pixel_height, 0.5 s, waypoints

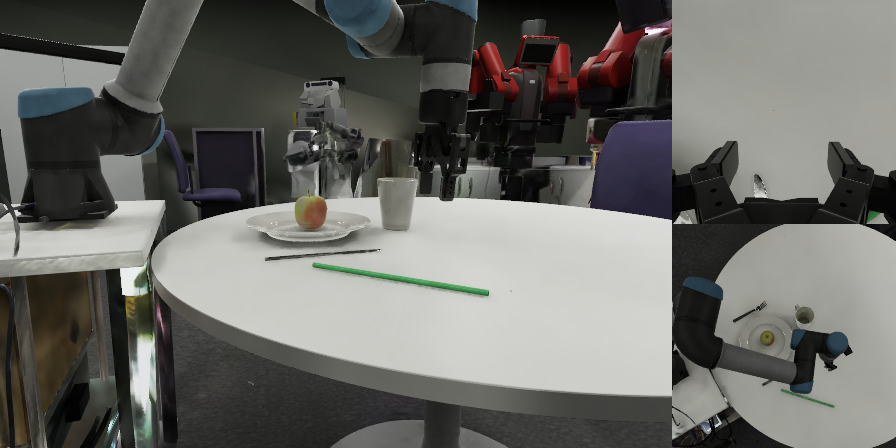R 166 71 678, -3 100 4, 26 5 -96, 65. Camera 180, 0 19 98, 100 0 0

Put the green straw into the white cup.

R425230072495581499500
